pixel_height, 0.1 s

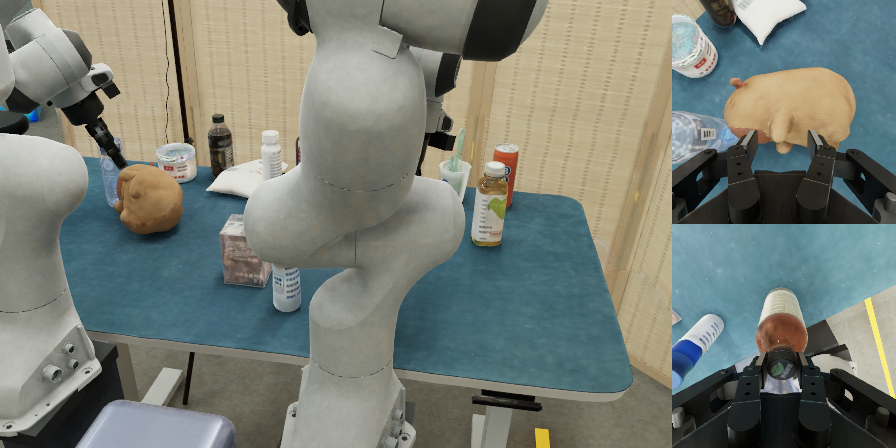R 76 496 894, -22 95 -24, 75 0 -66, 29. L -474 546 1271, 33 93 18, 49 -1 -87, 52. Camera 713, 0 49 87, 100 0 0

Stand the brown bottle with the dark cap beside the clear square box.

R382218223501502500472 L117157167500500500501
